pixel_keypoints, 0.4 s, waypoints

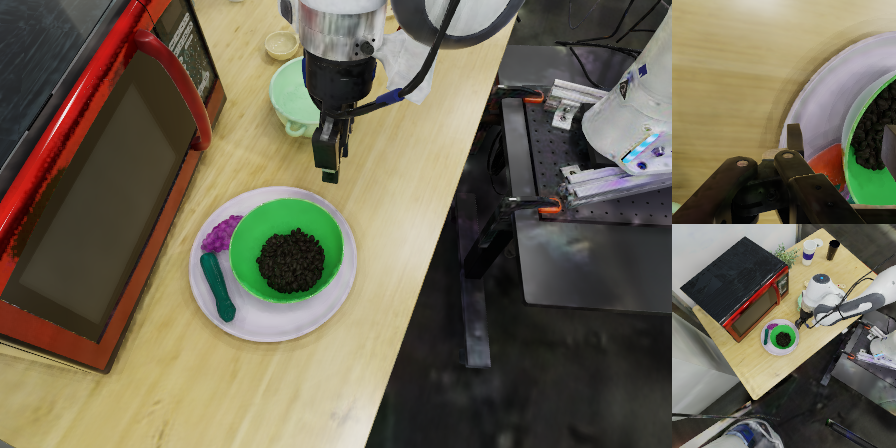R 0 -82 605, -2 66 75, -24 73 -64, 50. Camera 637, 0 -45 -89

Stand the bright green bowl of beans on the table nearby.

R470325516477412515460465510
